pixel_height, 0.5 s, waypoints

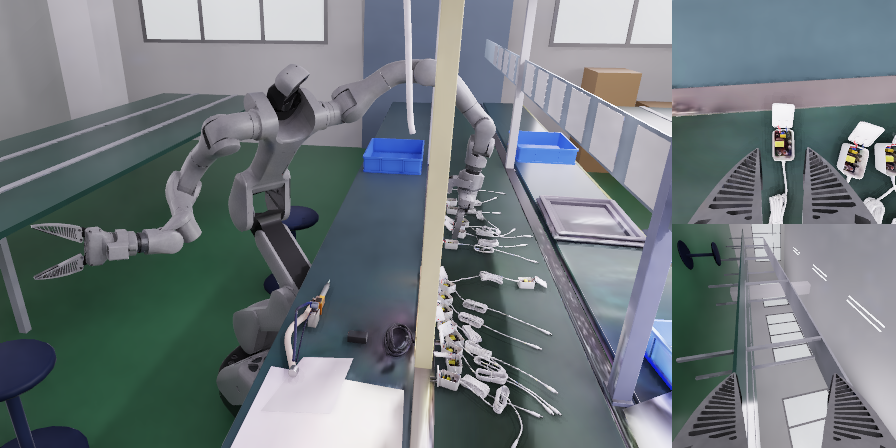R -754 556 1137, -78 -18 -60, 6 -98 21, 119. L 446 755 1717, -15 99 4, 23 0 97, 57. Base. Head 32 44. Camera 822, 0 39 92, 100 0 0

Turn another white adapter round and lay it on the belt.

R037252266 L454232068499499500500 B500500500 E500500
